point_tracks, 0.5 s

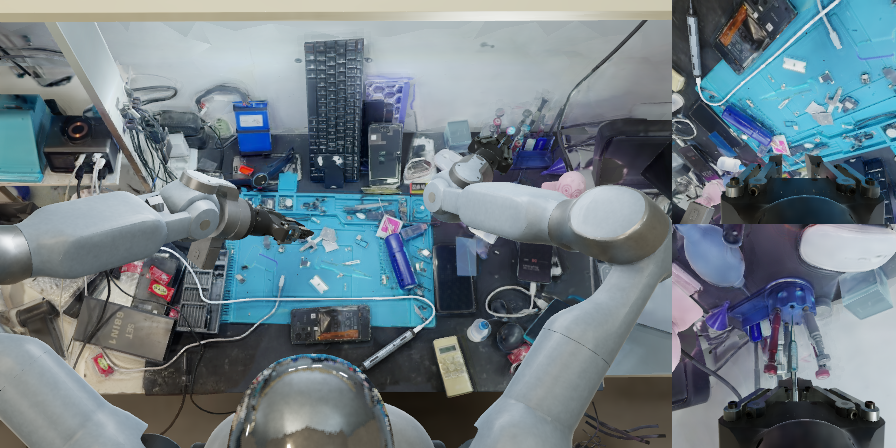R 360 -183 1292, 53 -46 71, -79 -58 21, 6. L -59 12 1182, 58 11 81, -69 -46 56, 25. Camera 1269, 1 -38 -93
0: (487.0, 159.0, 1.206)
1: (512.3, 140.3, 1.289)
2: (501.9, 133.5, 1.294)
10: (263.2, 223.3, 1.085)
11: (297.7, 224.6, 1.195)
12: (313.3, 235.5, 1.169)

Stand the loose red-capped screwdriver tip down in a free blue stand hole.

0: (487.3, 159.6, 1.212)
1: (511.3, 140.2, 1.296)
2: (503.3, 135.0, 1.300)
10: (263.4, 223.9, 1.086)
11: (297.7, 225.3, 1.196)
12: (313.4, 236.2, 1.170)
